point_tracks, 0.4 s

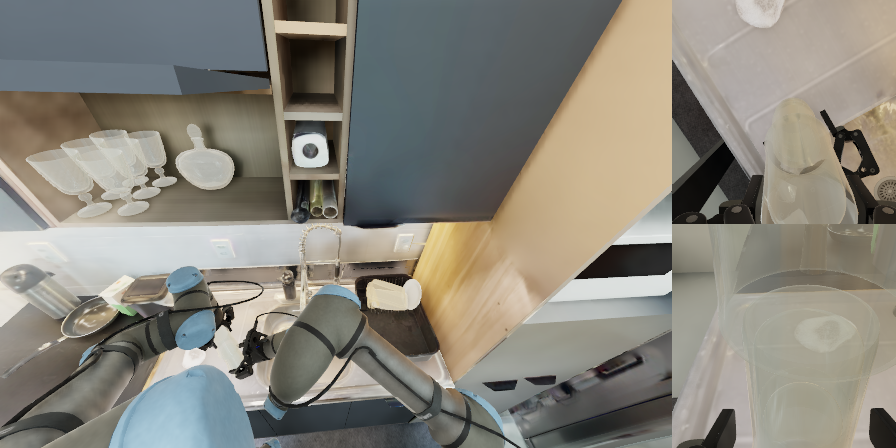R -396 525 848, -88 40 26, -5 -62 78, 87. L -387 383 737, -2 78 62, 43 -55 71, 57. Camera 1042, 3 -78 -62
0: (258.5, 351.3, 0.816)
1: (229.7, 374.9, 0.806)
2: (238.5, 344.4, 0.890)
10: (209.5, 318.9, 0.662)
11: (230.3, 327.1, 0.764)
12: (212.0, 348.1, 0.709)

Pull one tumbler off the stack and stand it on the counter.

0: (258.4, 351.1, 0.816)
1: (229.6, 374.8, 0.805)
2: (238.4, 344.3, 0.889)
10: (207.6, 315.6, 0.657)
11: (224.1, 329.3, 0.744)
12: (215.3, 339.3, 0.718)
